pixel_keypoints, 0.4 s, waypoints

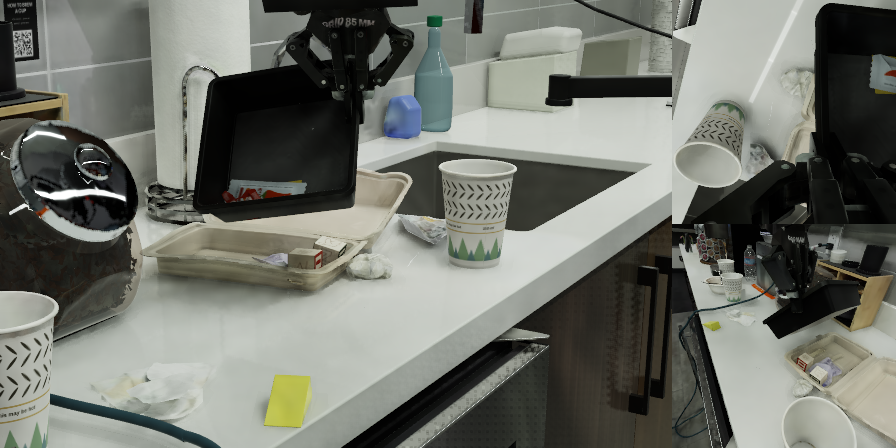R 20 -118 1155, 8 85 52, -99 2 13, 8. Camera 366, 0 -97 -25

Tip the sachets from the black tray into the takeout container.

R485157530516296544498299544
